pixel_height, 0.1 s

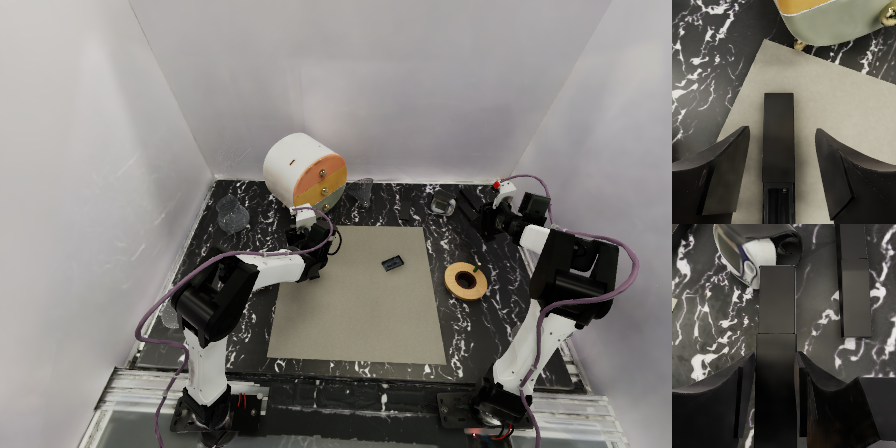R 435 739 592, -27 49 83, 95 3 30, 34. L -118 752 532, -30 45 84, 94 0 33, 56. Camera 817, -2 78 62, 100 3 0

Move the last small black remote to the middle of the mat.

R482220057504500498484 L304243055503496500499
